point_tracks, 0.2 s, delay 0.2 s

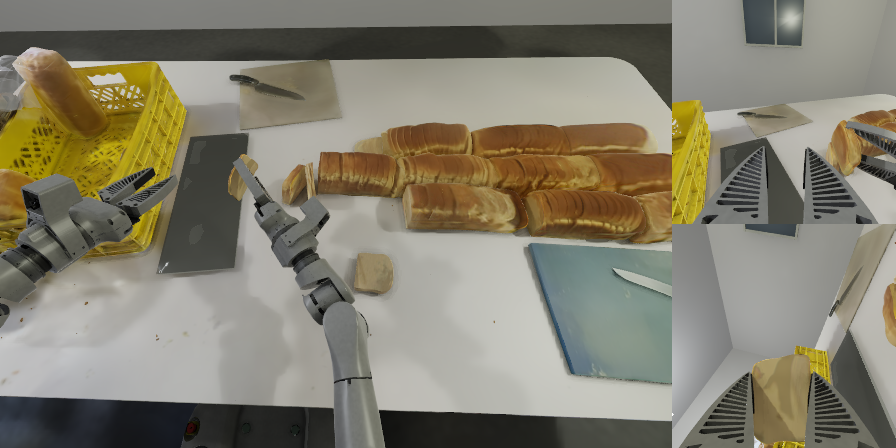R -200 -113 676, -56 -76 33, 14 31 94, 75. L -365 -95 614, 36 -60 71, 93 30 -22, 50. Camera 721, -3 -51 -86
0: (274.3, 213.4, 0.636)
1: (238.8, 163.8, 0.631)
2: (256.5, 183.4, 0.721)
10: (106.8, 211.5, 0.529)
11: (173.2, 182.7, 0.606)
12: (146.2, 173.8, 0.621)

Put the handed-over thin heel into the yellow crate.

0: (248.0, 201.9, 0.638)
1: (212.0, 153.0, 0.633)
2: (231.8, 172.7, 0.719)
10: (106.8, 211.5, 0.528)
11: (173.7, 182.9, 0.606)
12: (145.8, 173.6, 0.622)
